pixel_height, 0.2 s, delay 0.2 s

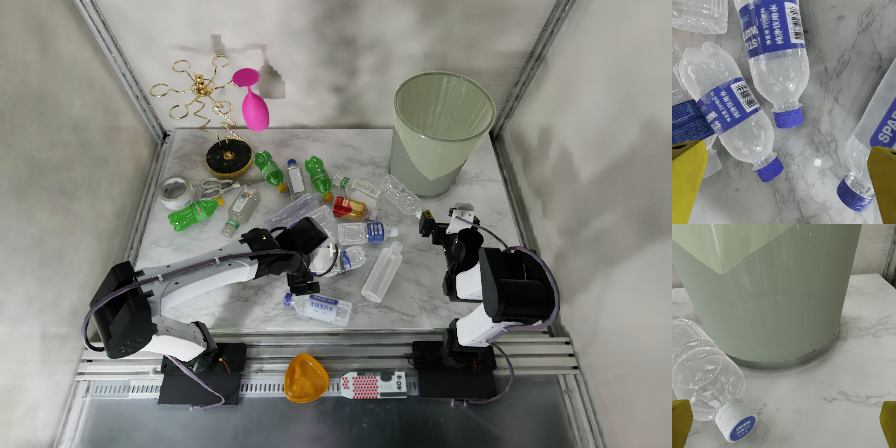R 310 863 527, 1 23 97, 100 6 -2, 93. L -52 840 361, 29 91 29, 12 27 -96, 86. Camera 965, 1 87 50, 100 -1 0

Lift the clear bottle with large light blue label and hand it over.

L319287121481524526499
